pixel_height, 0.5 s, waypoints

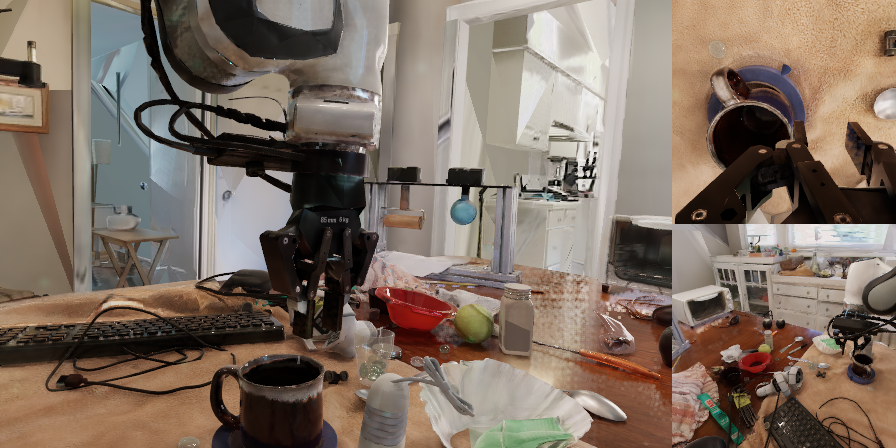R -11 135 434, -4 100 -1, 69 4 72, 32. Camera 249, 0 9 100, 100 -4 0

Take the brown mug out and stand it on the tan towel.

R310325119501495496501
